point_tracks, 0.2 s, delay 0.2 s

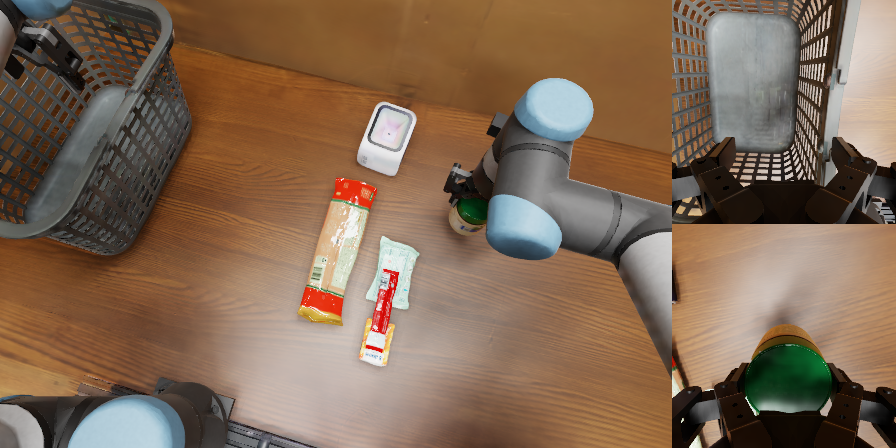R 242 -27 742, 0 35 94, 89 42 -15, 64. L -389 -197 576, 0 35 94, 97 24 -9, 85. Camera 820, 0 -34 -94
0: (500.6, 177.4, 0.630)
1: (452.9, 198.6, 0.748)
2: (498.7, 218.6, 0.736)
10: (-23.4, 3.8, 0.464)
11: (82.3, 86.3, 0.572)
12: (11.9, 69.9, 0.581)

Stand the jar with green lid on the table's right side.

0: (586.1, 191.6, 0.619)
1: (534.8, 216.7, 0.734)
2: (560.3, 225.6, 0.728)
10: (-23.3, 3.9, 0.464)
11: (82.3, 86.4, 0.572)
12: (11.9, 69.9, 0.581)
